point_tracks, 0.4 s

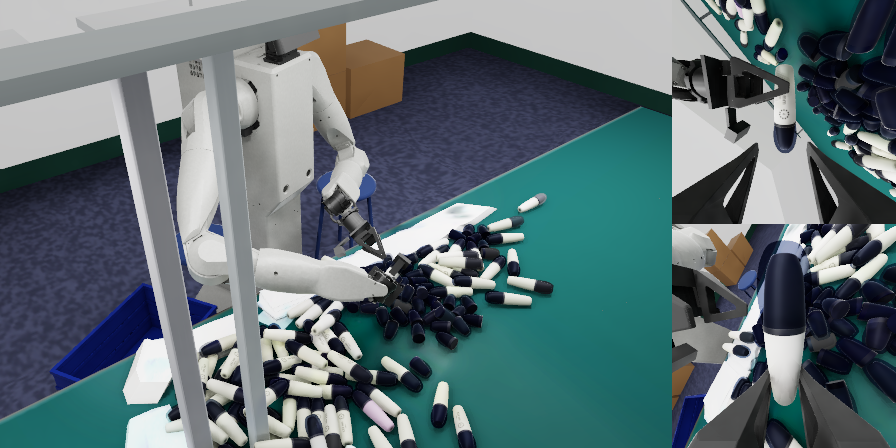R 136 177 1801, 11 6 99, 77 62 -13, 30. L 131 85 1827, 61 71 -35, 25 24 94, 58. Camera 1304, 0 -83 -56
0: (381.4, 286.8, 1.682)
1: (376.3, 279.8, 1.804)
2: (389.8, 290.8, 1.798)
10: (355.1, 224.1, 1.868)
11: (383.2, 255.7, 1.863)
12: (378.3, 250.6, 1.790)

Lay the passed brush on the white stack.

0: (380.7, 286.2, 1.682)
1: (378.3, 279.0, 1.804)
2: (388.3, 288.1, 1.799)
10: (357.2, 227.4, 1.861)
11: (385.3, 259.4, 1.856)
12: (380.1, 254.1, 1.782)
